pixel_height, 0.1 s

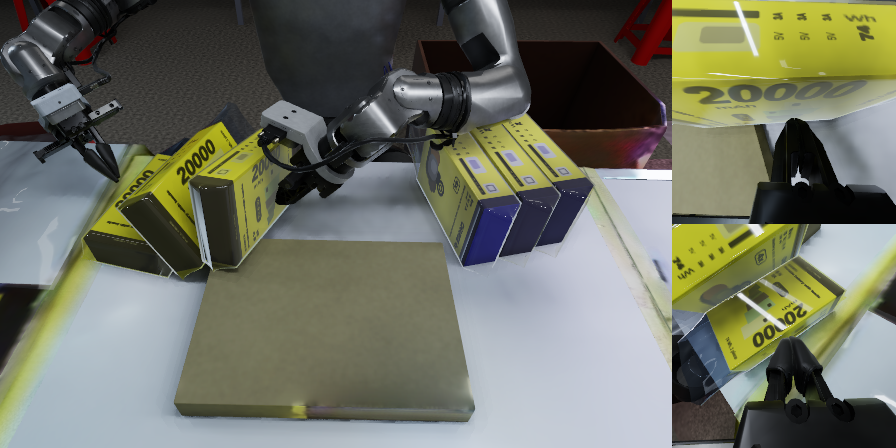R -295 375 453, 60 62 -51, -73 16 -66, 0. L -67 381 415, -64 75 13, 38 17 91, 0. Camera 433, 0 72 69, 100 0 0

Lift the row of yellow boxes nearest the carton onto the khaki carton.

R129165081499501501500
